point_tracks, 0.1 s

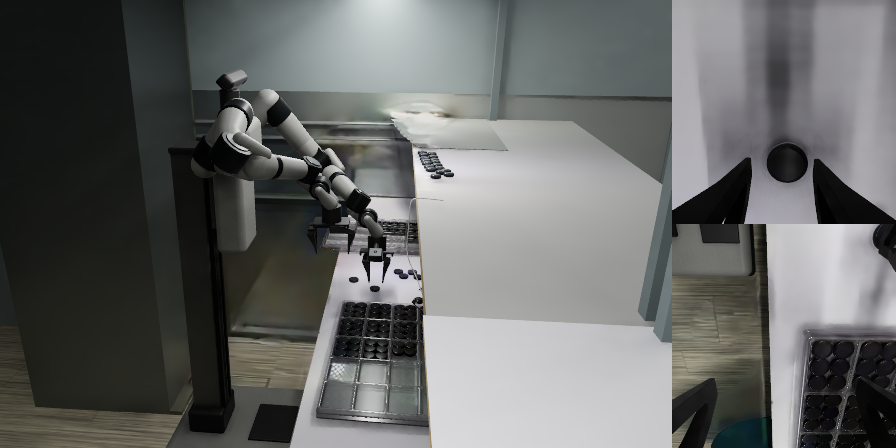R -10 75 1714, 3 94 34, 100 1 -10, 89. L 123 169 1820, -2 99 12, -99 -3 11, 38. Camera 826, 0 -94 -34
0: (331.4, 210.5, 1.674)
1: (314.0, 249.6, 1.719)
2: (351.3, 250.0, 1.709)
10: (377.1, 240.4, 1.805)
11: (366.6, 278.6, 1.823)
12: (385.5, 279.4, 1.817)

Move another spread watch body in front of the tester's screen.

10: (376.4, 242.0, 1.807)
11: (365.8, 279.9, 1.827)
12: (384.9, 280.7, 1.822)
